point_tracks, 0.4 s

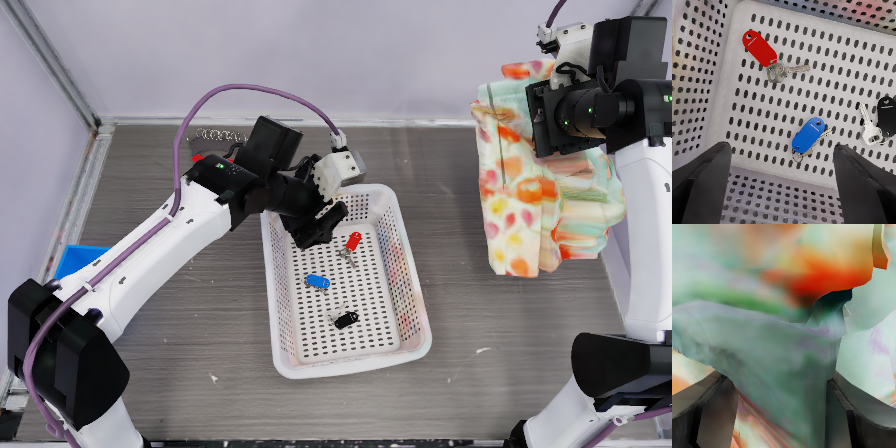R 325 -130 670, 6 -23 97, 96 -24 -12, 44. L -24 -6 757, 63 14 76, 38 81 -46, 61. Camera 841, 1 -49 -87
0: (592.3, 141.6, 0.554)
1: (531.3, 143.1, 0.674)
2: (574.6, 131.9, 0.666)
10: (268.9, 208.9, 0.665)
11: (330.6, 240.3, 0.739)
12: (313.1, 201.7, 0.776)

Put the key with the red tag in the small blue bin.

0: (592.2, 141.9, 0.554)
1: (546.0, 139.6, 0.671)
2: (559.6, 136.1, 0.669)
10: (319.0, 229.1, 0.745)
11: (359.9, 235.5, 0.844)
12: (331.9, 216.2, 0.865)
